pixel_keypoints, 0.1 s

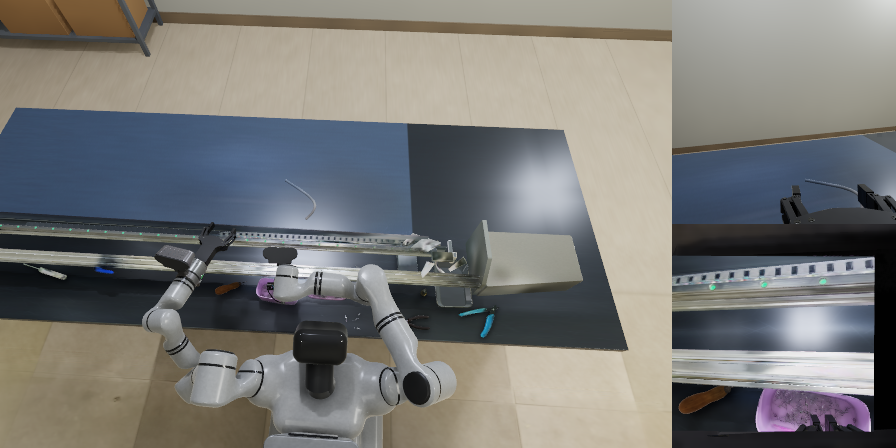R -185 213 1289, -18 22 96, 98 7 17, 10. L -350 18 1184, 28 -68 67, 96 25 -14, 66. Camera 1325, 0 -47 -88

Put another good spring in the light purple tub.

R460592505454597505462599503
